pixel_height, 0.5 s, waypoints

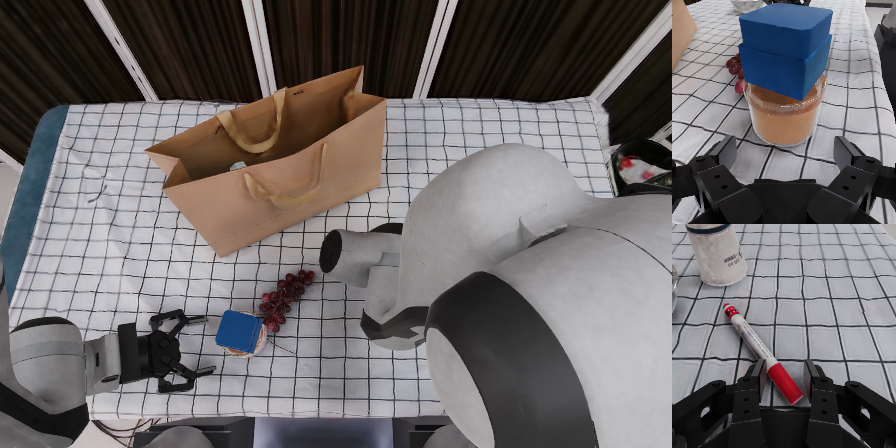R 234 833 197, 74 67 -1, -2 0 -100, 34. L -242 820 81, 83 50 24, 27 1 -96, 85. Camera 860, 0 93 37, 100 0 0

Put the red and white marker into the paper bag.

R447287023500500500496 L208344040500500500501
